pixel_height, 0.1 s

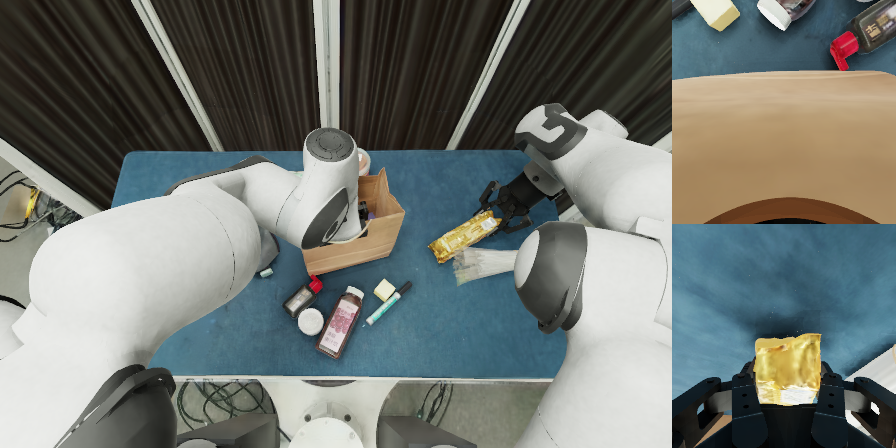R 357 854 365, -50 81 -29, 50 0 -86, 42. L -14 771 313, 0 100 0, -97 0 -23, 72. Camera 885, -2 92 39, 100 2 0

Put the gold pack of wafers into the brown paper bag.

R484215052500500500460 L335226143500500500501
